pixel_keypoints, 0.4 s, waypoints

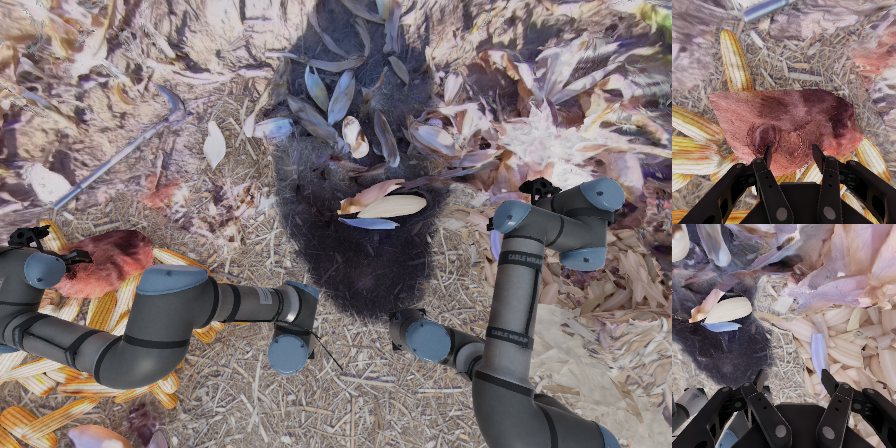R 501 17 925, -19 26 95, 98 12 17, 87. L -818 130 966, -4 17 98, 90 -41 11, 66. Camera 1144, 4 -17 -98

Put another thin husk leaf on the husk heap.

R694492500646505499679511501 L200557458252550464221570463
